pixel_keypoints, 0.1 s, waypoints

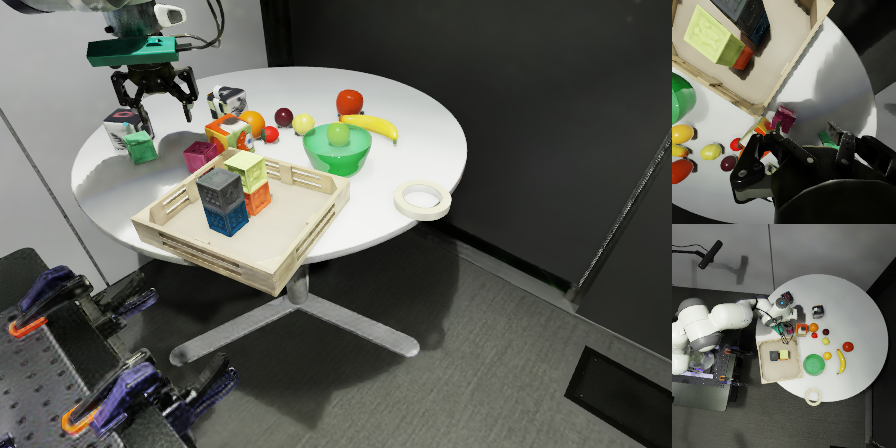R -340 -208 777, 2 75 67, -99 11 -10, 82. Camera 483, -1 -76 -65

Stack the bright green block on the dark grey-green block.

R301262555346342555297354541
